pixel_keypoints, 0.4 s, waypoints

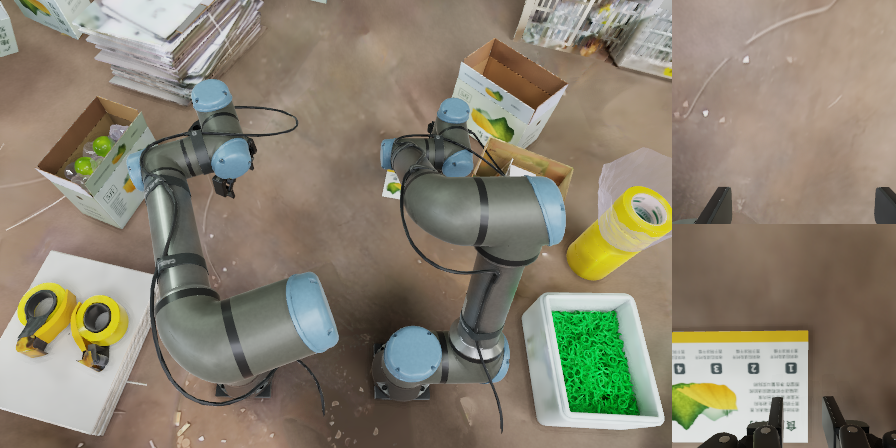R 287 -133 1437, 0 46 89, 98 18 -10, 29. L -240 -105 1194, 0 46 89, 43 -80 41, 88. Camera 1269, -1 -46 -89

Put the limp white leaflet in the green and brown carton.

R598412525582443524601448523 L396396500415416499395461501
